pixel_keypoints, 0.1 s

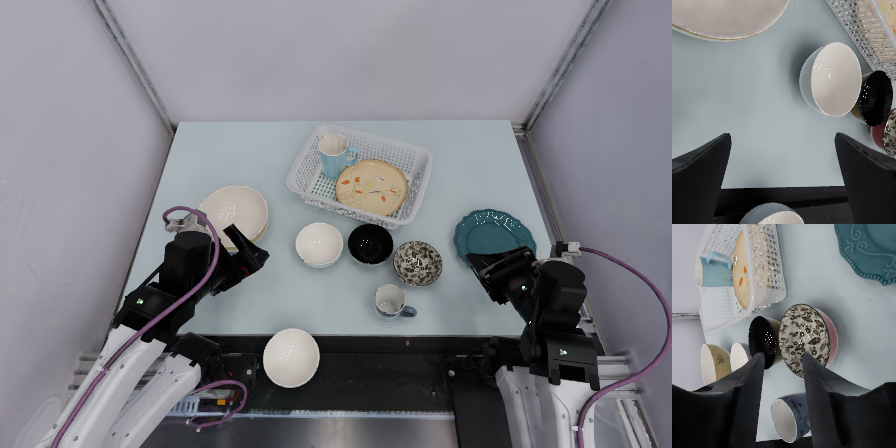R 290 79 739, -11 -52 85, 52 69 49, 32. L -190 82 764, 22 -32 92, 80 -48 -35, 88. Camera 856, -2 -51 -86

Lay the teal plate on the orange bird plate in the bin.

R675618523645550531651573522
